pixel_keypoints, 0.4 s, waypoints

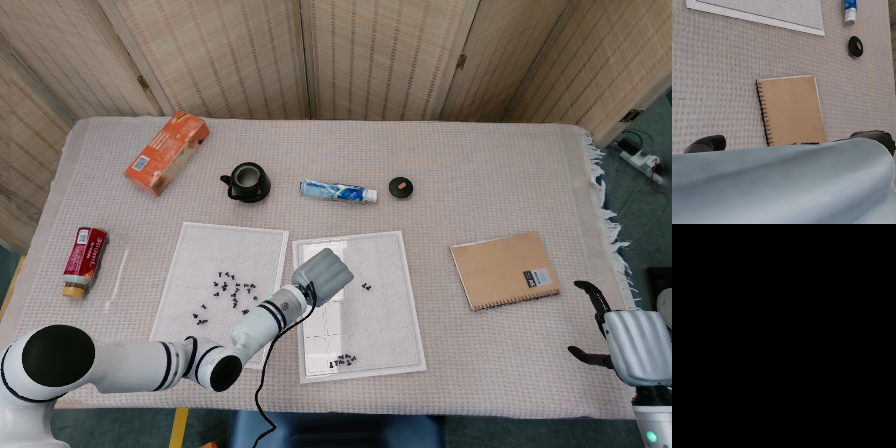R 413 161 666, -42 -11 90, 2 -99 -11, 103, tips -17 69 145, -20 159 147, -29 79 93, -42 84 75, -56 85 63. L -9 139 812, 19 53 82, 72 -65 25, 10, tips 5 99 111, 25 114 141, 24 81 82, 39 86 72, 57 83 68. Camera 875, -2 -42 -91

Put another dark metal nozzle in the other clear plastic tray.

Rm500500500 L514562531527592528519603530t500500500i500501500
